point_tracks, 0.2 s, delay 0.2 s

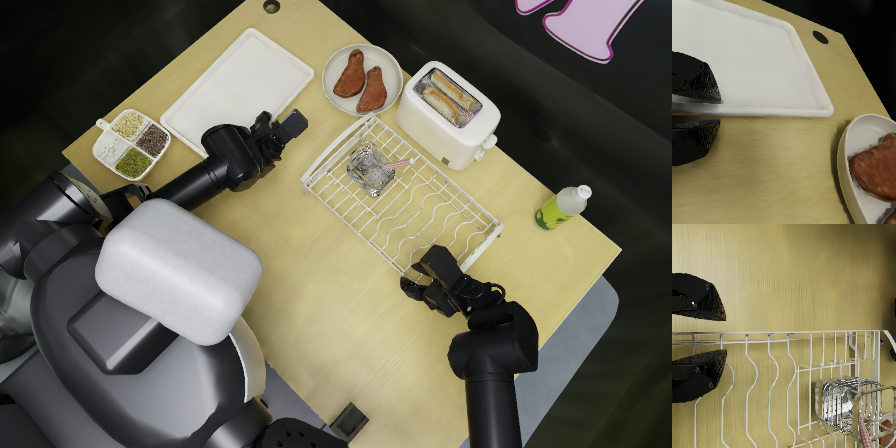R 161 109 1109, -41 -16 90, 69 -70 19, 30. L -166 -272 1333, 3 -55 83, 66 64 40, 18. Camera 1228, 0 -27 -96
0: (443.2, 288.9, 1.001)
1: (402.5, 282.2, 1.104)
2: (417.5, 265.8, 1.113)
10: (266.0, 139.0, 1.233)
11: (277.7, 125.2, 1.341)
12: (267.4, 114.8, 1.325)

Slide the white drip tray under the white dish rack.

0: (443.3, 289.0, 1.001)
1: (402.7, 282.0, 1.104)
2: (417.4, 266.0, 1.113)
10: (265.2, 140.2, 1.237)
11: (274.4, 124.5, 1.342)
12: (269.0, 118.9, 1.334)
